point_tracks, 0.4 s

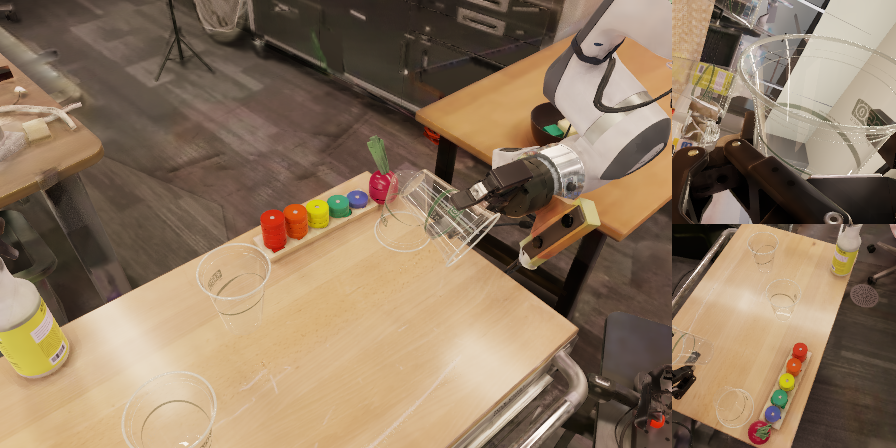R 134 -7 679, -86 31 -41, 24 -46 -86, 78. Camera 620, 0 -72 -69
0: (510.5, 191.3, 0.728)
1: (426.9, 235.4, 0.721)
2: (458.8, 199.3, 0.637)

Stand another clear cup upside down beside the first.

0: (506.8, 182.8, 0.784)
1: (426.2, 202.0, 0.755)
2: (484.2, 210.2, 0.679)
